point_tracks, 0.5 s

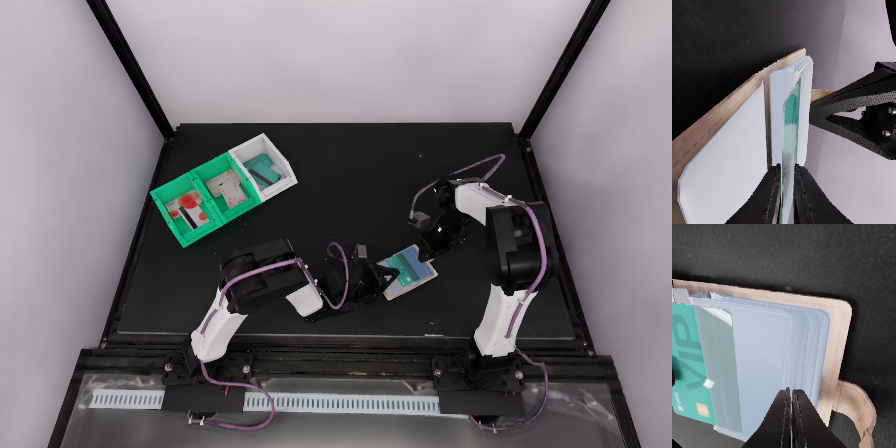R 225 88 1024, -31 64 70, 80 -23 56, 0. L 147 127 1003, 84 -21 50, 28 -62 -73, 6. Camera 956, -2 -51 -86
0: (446.4, 228.5, 0.940)
1: (420.5, 259.0, 1.019)
2: (425.7, 256.9, 1.030)
10: (355.5, 288.1, 0.943)
11: (396.0, 271.4, 0.994)
12: (392.0, 276.8, 1.013)

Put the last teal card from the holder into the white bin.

0: (445.5, 229.2, 0.948)
1: (421.8, 259.9, 1.028)
2: (427.0, 257.5, 1.039)
10: (356.0, 287.9, 0.941)
11: (396.2, 271.4, 0.993)
12: (393.2, 275.6, 1.008)
